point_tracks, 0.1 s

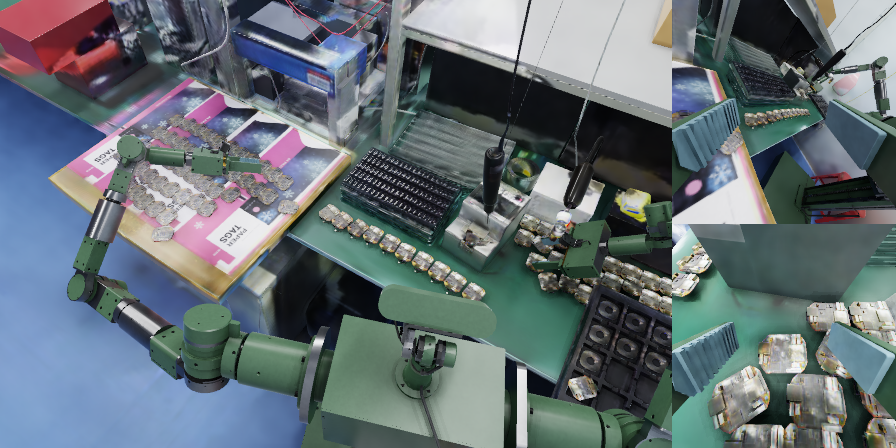R 554 78 1253, -63 14 77, 49 -70 52, 82. L -207 -149 1193, 96 7 26, 24 26 -94, 80. Camera 1119, 0 -59 -80
0: (589.6, 248.9, 1.161)
1: (537.9, 267.4, 1.227)
2: (547.7, 239.6, 1.280)
10: (205.8, 160.8, 1.161)
11: (256.1, 168.6, 1.146)
12: (253.2, 162.9, 1.240)

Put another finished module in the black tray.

0: (589.6, 248.9, 1.161)
1: (537.9, 267.5, 1.226)
2: (547.8, 239.5, 1.280)
10: (207.2, 161.4, 1.162)
11: (257.4, 169.6, 1.146)
12: (254.5, 163.9, 1.240)
